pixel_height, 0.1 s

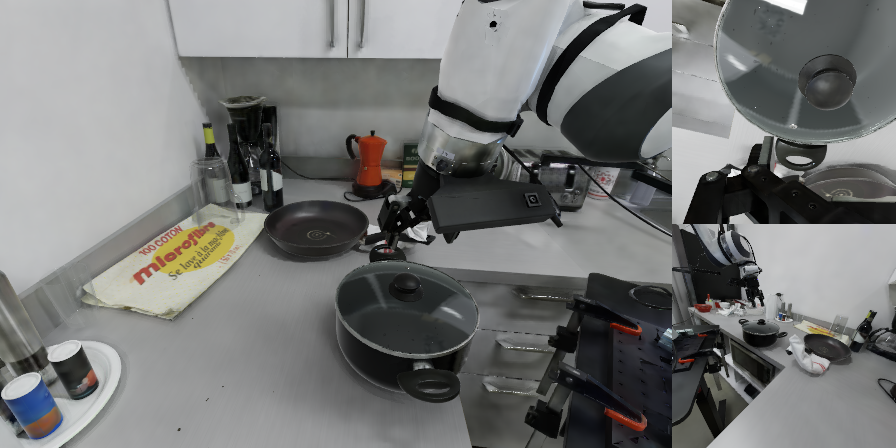R 133 257 441, -5 93 36, -99 2 -17, 88. Camera 492, 0 45 89, 100 -1 0

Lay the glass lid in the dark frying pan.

R420258212501504503500
